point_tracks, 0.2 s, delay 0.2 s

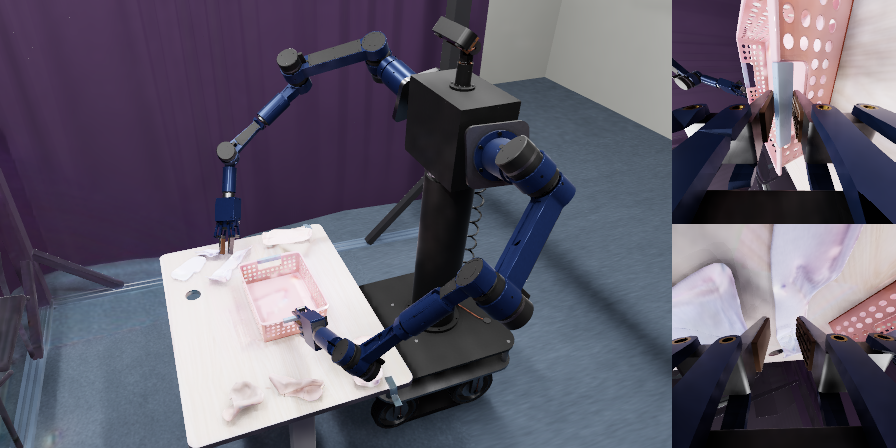R -377 90 1843, -2 99 -12, 89 -4 -46, 27. L -110 265 1531, -39 -9 92, 16 97 16, 17. Camera 1159, 0 -83 -56
0: (227.8, 215.6, 1.857)
1: (220.9, 250.3, 1.854)
2: (231.7, 250.1, 1.832)
10: (312.0, 328.0, 1.421)
11: (298.6, 322.8, 1.534)
12: (296.4, 310.7, 1.528)

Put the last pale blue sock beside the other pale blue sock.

0: (227.7, 211.7, 1.850)
1: (220.7, 246.6, 1.848)
2: (232.3, 246.2, 1.825)
10: (311.7, 328.8, 1.419)
11: (298.4, 322.4, 1.532)
12: (296.4, 311.8, 1.526)
